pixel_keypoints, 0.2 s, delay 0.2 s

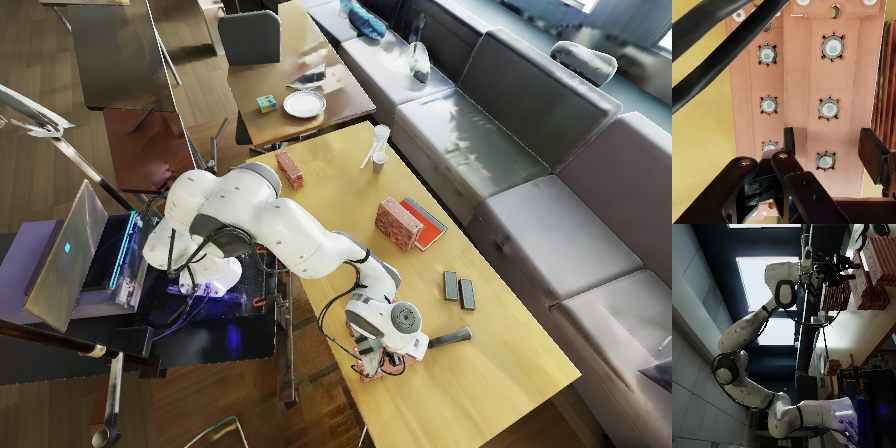R 157 390 950, 0 54 84, -28 -81 51, 50. Camera 1173, 1 -54 -84

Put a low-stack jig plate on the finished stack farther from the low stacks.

R561688490556705503552690480
